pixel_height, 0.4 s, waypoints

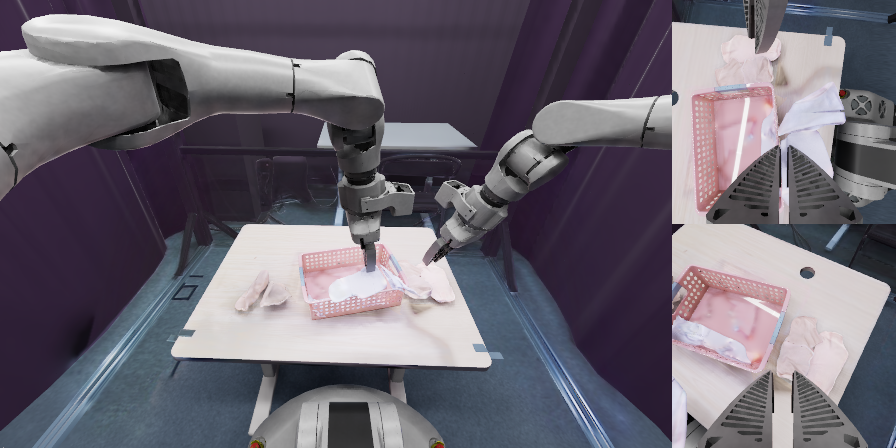R 251 471 548, -23 93 30, 87 5 50, 24. L 78 433 481, 14 99 11, 11 9 -99, 8. Base. Camera 642, 0 55 84, 100 0 0

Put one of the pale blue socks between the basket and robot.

R432259171500500500501 L377298159506506501492 B500500500
